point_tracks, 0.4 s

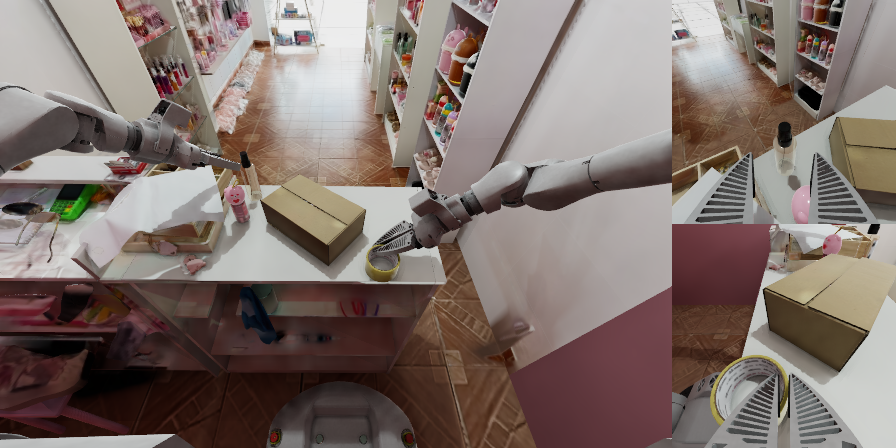R 115 66 731, -75 45 49, 0 -74 67, 11. L -308 -175 758, 40 -1 92, 84 40 -36, 75. Base. Head 0 48. Camera 624, 0 -67 -74
0: (418.7, 229.0, 0.672)
1: (379.4, 253.3, 0.720)
2: (378.2, 244.0, 0.741)
10: (187.0, 151.6, 0.647)
11: (237.7, 167.1, 0.741)
12: (214.1, 156.3, 0.775)
base: (0.000, 0.000, 0.000)
head: (0.000, 0.833)

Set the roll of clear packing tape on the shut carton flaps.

0: (418.8, 227.4, 0.665)
1: (378.9, 250.4, 0.717)
2: (378.1, 244.1, 0.731)
10: (187.0, 151.6, 0.647)
11: (237.9, 167.2, 0.740)
12: (214.0, 156.2, 0.775)
head: (0.000, 0.832)
